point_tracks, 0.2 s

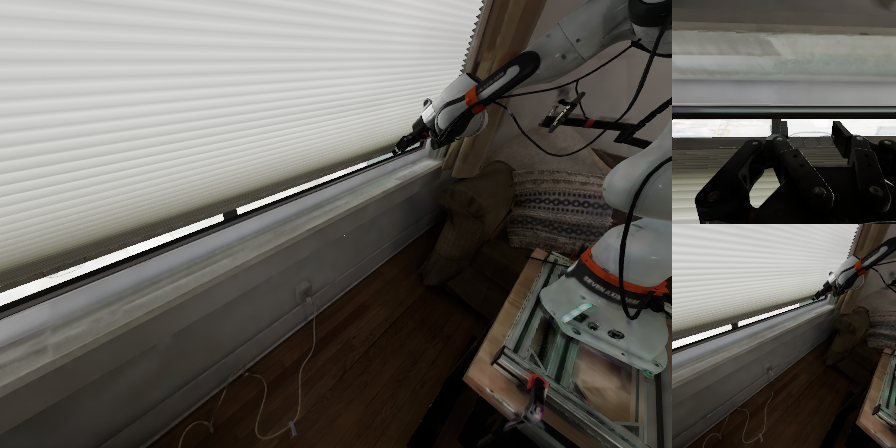R 256 -298 994, -46 39 80, -71 38 -60, 51. Camera 813, 6 -80 -60
0: (420.2, 130.9, 0.898)
1: (403.2, 149.5, 1.015)
2: (393.7, 153.0, 0.973)

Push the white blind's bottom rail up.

0: (428.6, 110.2, 0.846)
1: (407.2, 132.8, 0.952)
2: (402.8, 134.2, 0.934)
